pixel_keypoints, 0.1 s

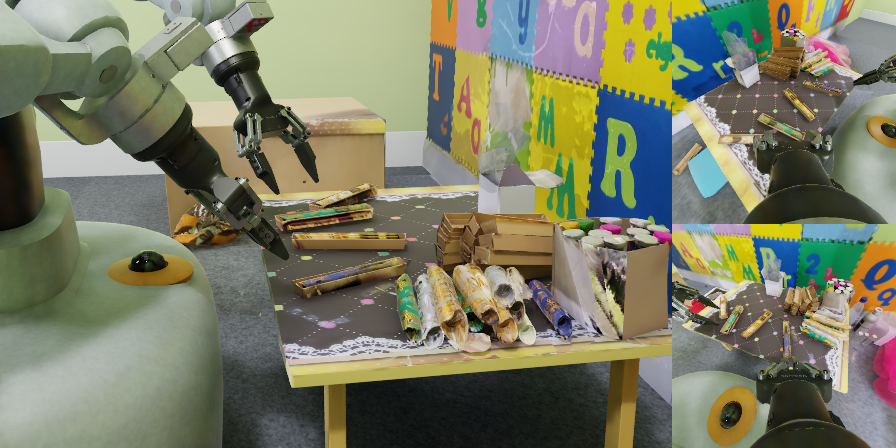R -59 28 806, 55 62 55, 53 25 -81, 9. L -54 -55 1067, 46 88 -11, -62 23 -75, 81. Camera 332, 0 -95 -30

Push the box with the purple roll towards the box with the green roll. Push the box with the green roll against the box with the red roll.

R370451511437557507448567512 L441332527439453519505432514
